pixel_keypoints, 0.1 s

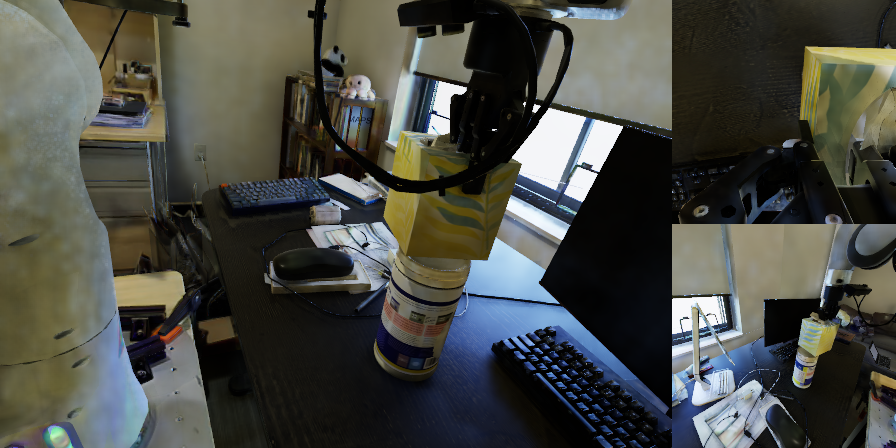R 152 -51 435, -13 90 41, -17 -43 89, 21. Camera 465, 13 -89 -44

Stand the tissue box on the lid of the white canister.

R666293554639453577631443531
